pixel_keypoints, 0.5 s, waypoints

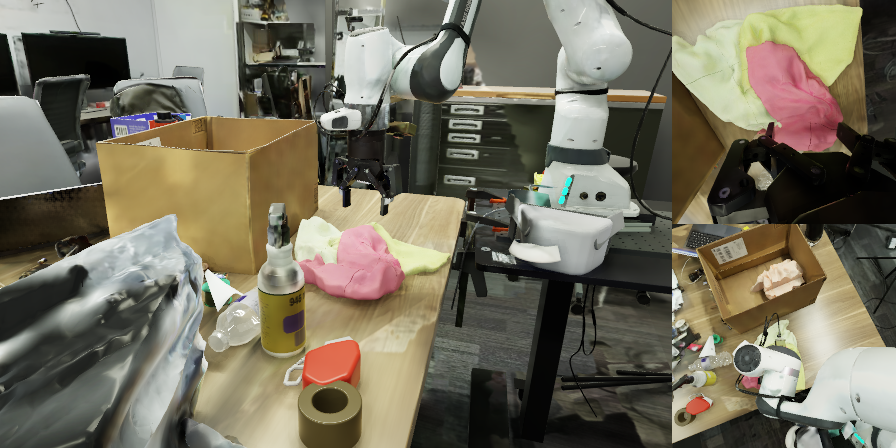R 60 -26 965, 0 94 34, 82 20 -54, 82. Camera 456, 0 -94 -35

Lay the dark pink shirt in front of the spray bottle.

R529432518511510511545522523
